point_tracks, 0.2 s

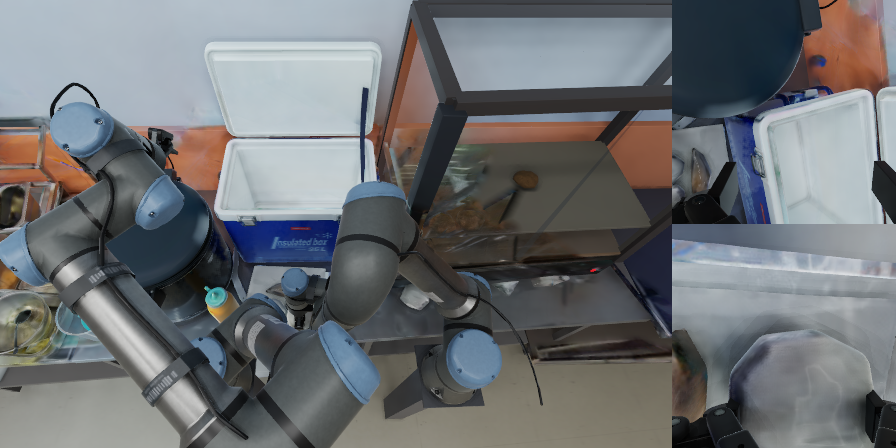R -119 319 1223, -1 53 84, 2 85 -53, 69. L -372 -114 795, -7 6 100, 14 -99 7, 88. Camera 1234, 2 -54 -84
0: (299.0, 304.4, 1.122)
1: (302.0, 303.9, 1.247)
2: (301.1, 329.3, 1.199)
10: (145.4, 160.7, 0.675)
11: (174.5, 149.9, 0.798)
12: (166.4, 196.8, 0.791)

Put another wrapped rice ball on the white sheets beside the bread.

0: (298.8, 305.3, 1.129)
1: (301.8, 304.6, 1.254)
2: (300.9, 330.0, 1.206)
10: (145.4, 160.7, 0.676)
11: (174.4, 150.0, 0.799)
12: (166.4, 196.8, 0.791)
